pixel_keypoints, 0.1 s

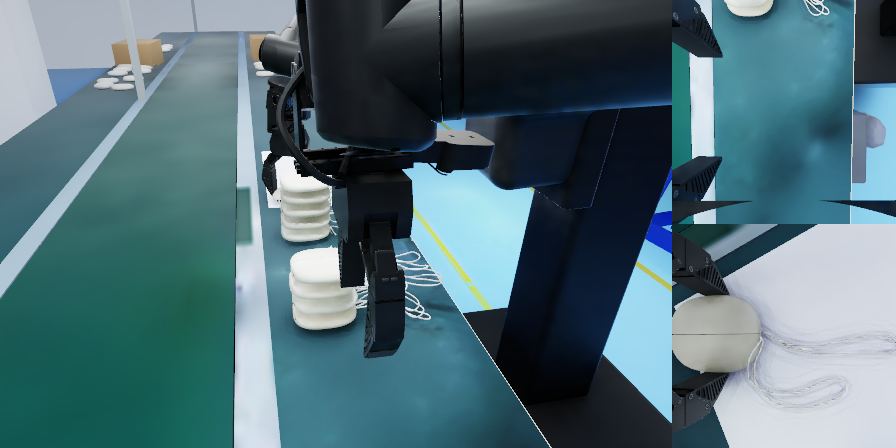R -110 -65 1160, -1 89 46, 96 14 -26, 88. L 28 109 472, -1 90 44, 17 44 -88, 108. Camera 492, 1 -88 -47

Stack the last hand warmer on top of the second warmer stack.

R455393500440458498474466502 L532502500542722505515607496
